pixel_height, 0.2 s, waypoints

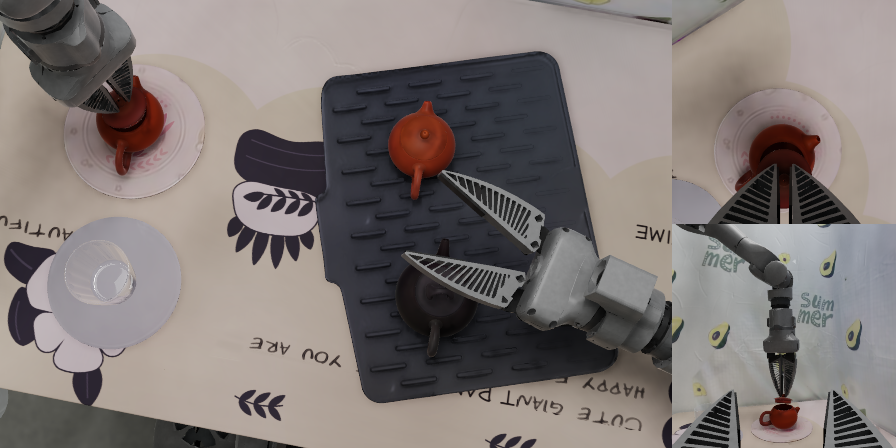R 98 846 196, -90 -12 42, 42 0 91, 79. L -251 936 359, 1 100 3, 67 -3 74, 9. Base. Camera 1035, 0 98 22, 100 0 0

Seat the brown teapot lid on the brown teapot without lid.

R434219188500500500501 L116099097500500500494 B500500500
